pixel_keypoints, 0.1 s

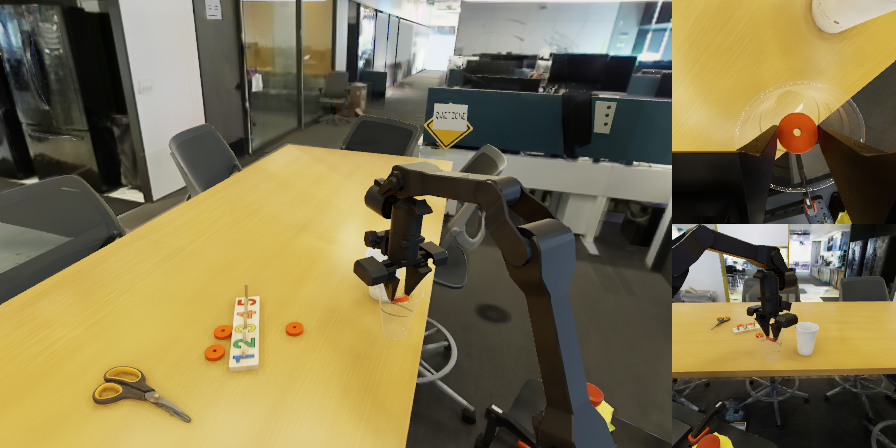R 126 140 800, -3 90 43, 88 -18 43, 33. Camera 559, 3 -91 -42

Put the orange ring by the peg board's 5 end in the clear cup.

R568528504552611504572602501
